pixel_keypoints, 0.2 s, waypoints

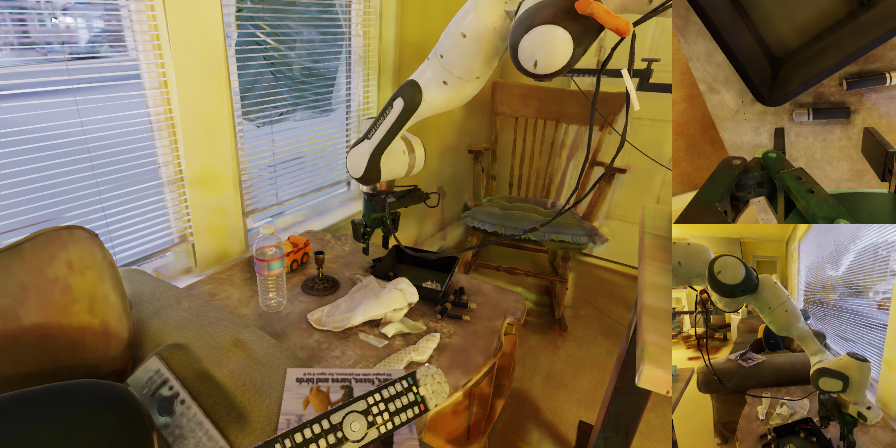R 106 66 1120, 1 92 40, -86 22 -47, 60. Camera 544, -1 -91 -40

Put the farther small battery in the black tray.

R540480499550538498529549501
